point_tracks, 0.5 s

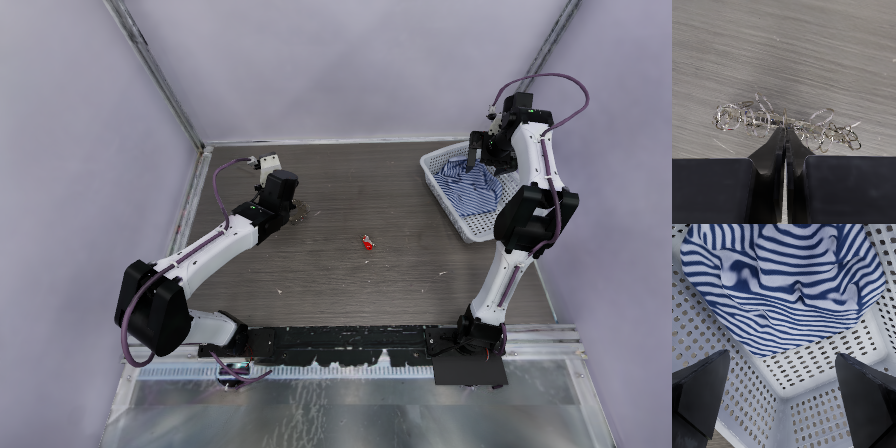R 444 -164 887, 9 11 99, 99 13 -10, 80. L -164 -75 840, -20 -46 87, 96 -26 8, 2. Camera 856, -3 -49 -87
0: (501.0, 156.5, 0.768)
1: (465.5, 168.0, 0.892)
2: (499.7, 171.7, 0.882)
10: (280.4, 215.9, 0.736)
11: (282.7, 196.9, 0.841)
12: (275.3, 198.8, 0.840)

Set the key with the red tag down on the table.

0: (491.5, 165.8, 0.820)
1: (458.9, 177.7, 0.943)
2: (491.3, 181.3, 0.933)
10: (284.1, 253.3, 0.754)
11: (282.4, 230.7, 0.858)
12: (275.8, 232.9, 0.855)
